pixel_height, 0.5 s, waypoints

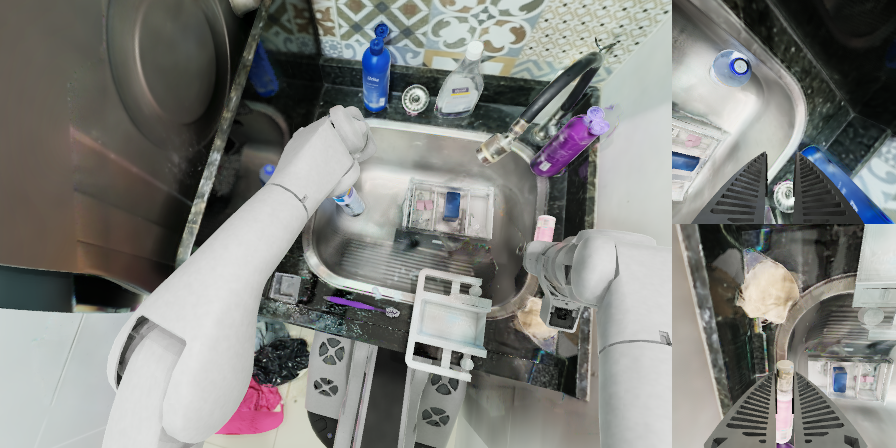R 330 732 106, 23 96 18, -96 18 23, 21. L -20 722 409, 13 85 51, -44 -41 80, 35. Camera 1027, -11 96 26, 99 11 0

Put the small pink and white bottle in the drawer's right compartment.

R493223150501495516479 L363134304500500500501
